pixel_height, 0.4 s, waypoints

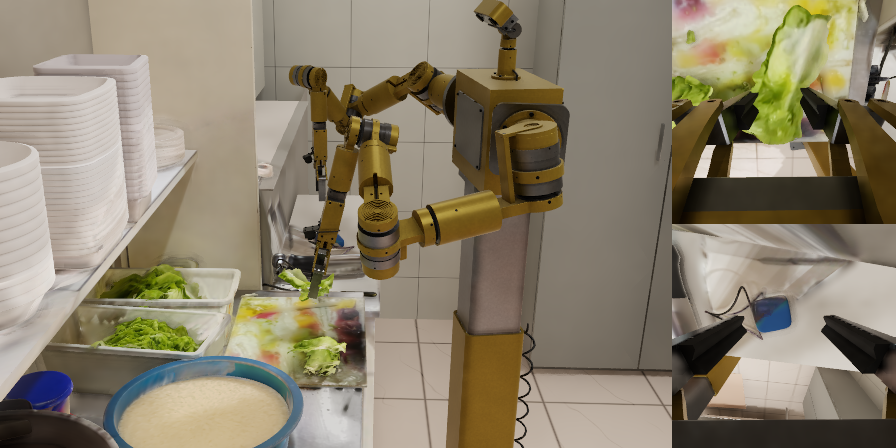R -48 753 2306, 1 100 -1, -10 1 100, 91. L -50 735 1596, -23 97 2, 3 -2 100, 48. Camera 842, 0 34 94, 100 0 0

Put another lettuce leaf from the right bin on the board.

R321197089 L322295087499500499501
